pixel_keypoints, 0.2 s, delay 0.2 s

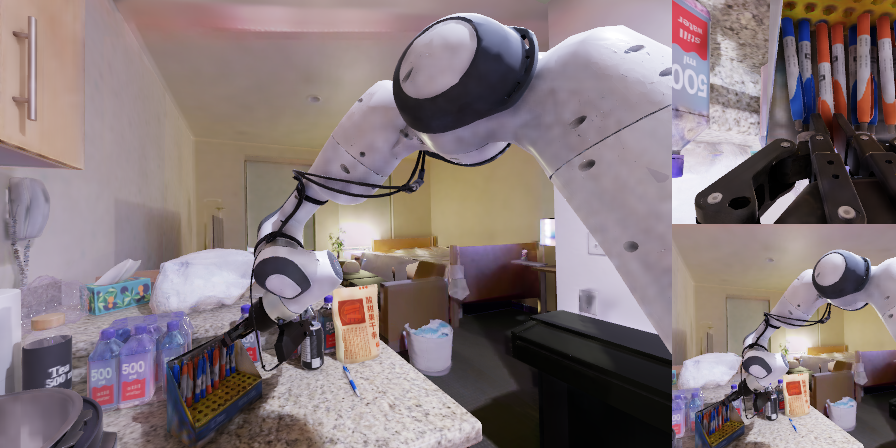R -264 286 619, -76 59 26, -32 1 -95, 12. Camera 417, -2 -100 1

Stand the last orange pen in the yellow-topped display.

R427637500400668509387679490
